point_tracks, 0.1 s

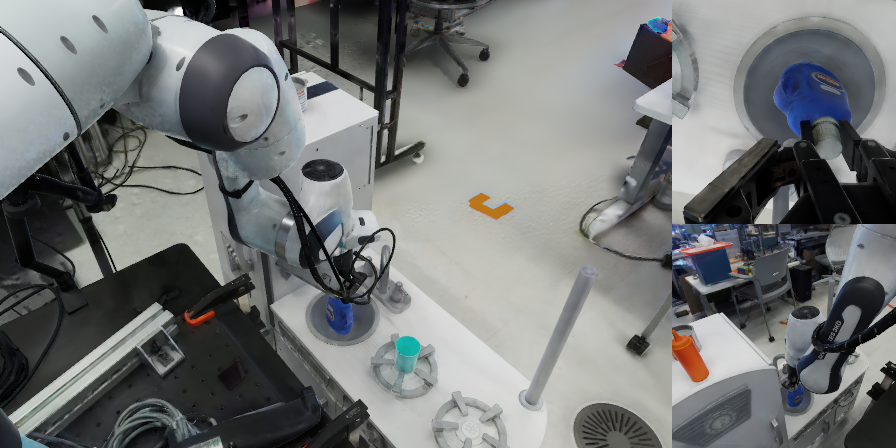R 8 139 1083, 8 66 74, -82 -38 43, 25. Camera 913, 0 -75 -66
0: (335.1, 254.9, 0.994)
1: (348.5, 294.7, 1.073)
2: (331.2, 285.4, 1.092)

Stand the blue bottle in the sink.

0: (337.8, 254.5, 1.001)
1: (346.3, 291.3, 1.087)
2: (338.5, 287.2, 1.095)
